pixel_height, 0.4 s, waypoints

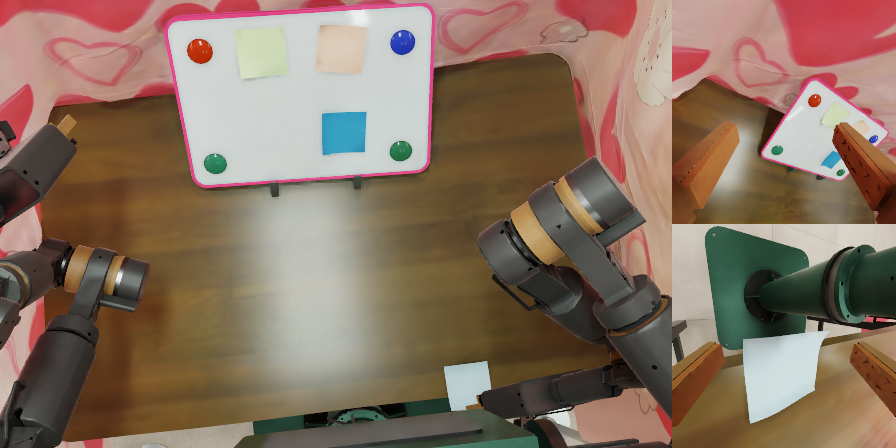R 255 1090 -110, -46 86 -21, -86 -49 -11, 72. L -351 760 244, 11 65 75, 82 -49 30, 53. Camera 1132, 0 98 17, 100 0 0

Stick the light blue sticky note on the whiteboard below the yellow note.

R468404000501500493501 L051136372500500500499
